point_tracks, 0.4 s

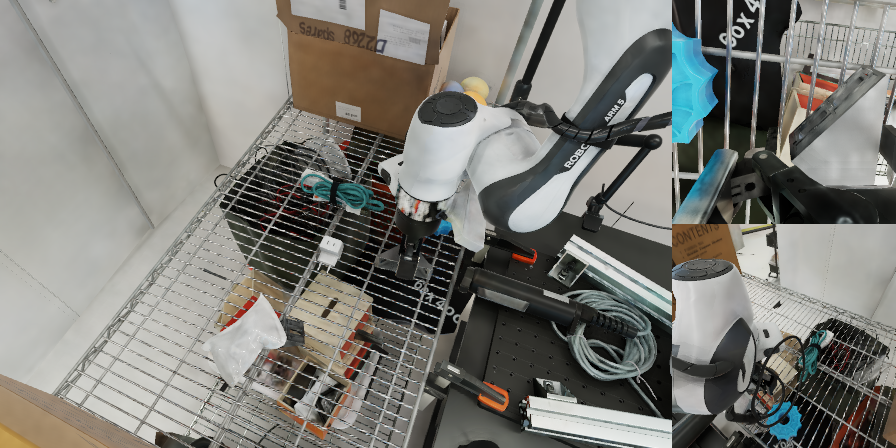R 134 66 782, -1 61 79, -27 76 -59, 75. Camera 682, 0 -60 -80
0: (417.0, 219.6, 0.686)
1: (410.5, 239.1, 0.810)
2: (402.1, 279.8, 0.754)

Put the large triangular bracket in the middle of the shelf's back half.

0: (416.1, 219.8, 0.688)
1: (408.8, 246.2, 0.801)
2: (403.9, 270.1, 0.769)
